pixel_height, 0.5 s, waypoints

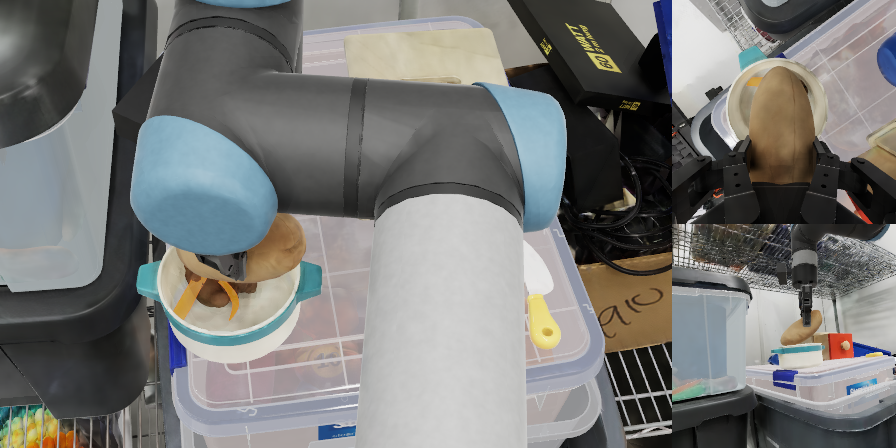R -66 622 476, -4 100 7, 46 -4 88, 48. Camera 999, 0 79 62, 100 0 0

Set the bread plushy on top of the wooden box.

R345138403548562530460
